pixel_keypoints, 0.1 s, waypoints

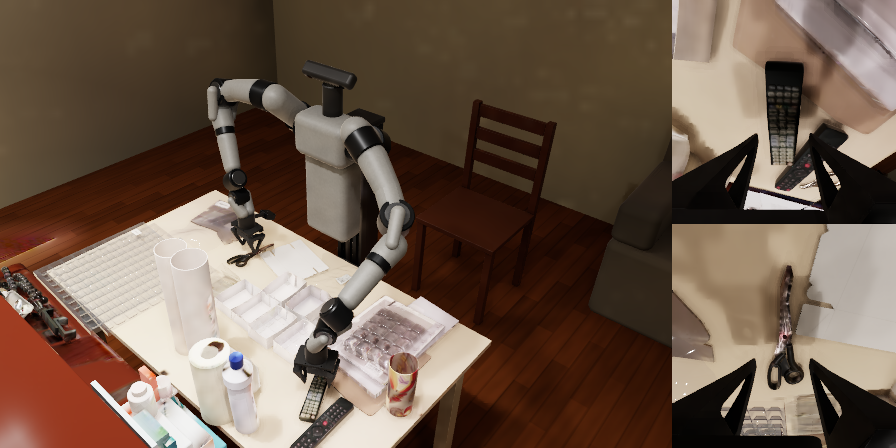R -298 77 2032, 0 82 57, 69 41 -59, 65. L -48 407 1529, 1 83 56, 97 13 -20, 62. Base. Camera 1254, 0 -83 -56

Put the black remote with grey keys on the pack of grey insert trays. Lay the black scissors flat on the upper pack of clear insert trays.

R411491501406525502422543499 L480687502499740501465731502 B499500500
